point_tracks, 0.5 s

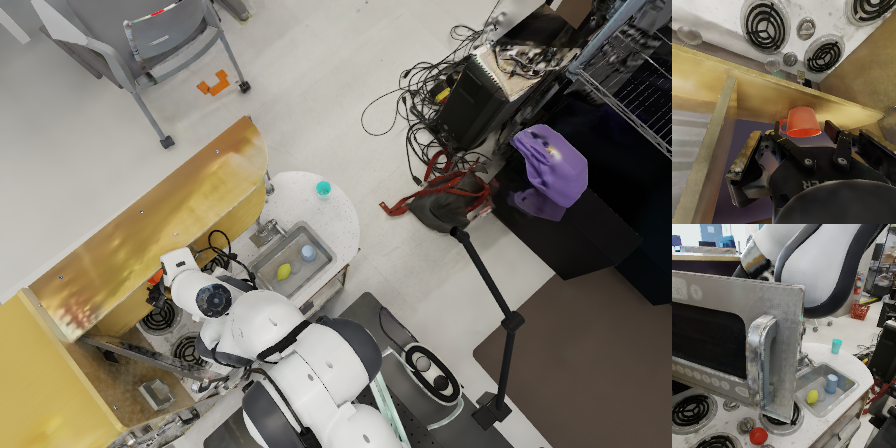R -454 131 1145, -62 -5 78, -38 89 -25, 79. Camera 1478, 0 -27 -96
0: (175.2, 282.1, 1.052)
1: (168.3, 257.4, 1.157)
2: (149.9, 292.9, 1.133)

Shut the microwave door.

0: (192.8, 305.3, 0.969)
1: (203.2, 280.6, 1.092)
2: (176.0, 313.9, 1.069)
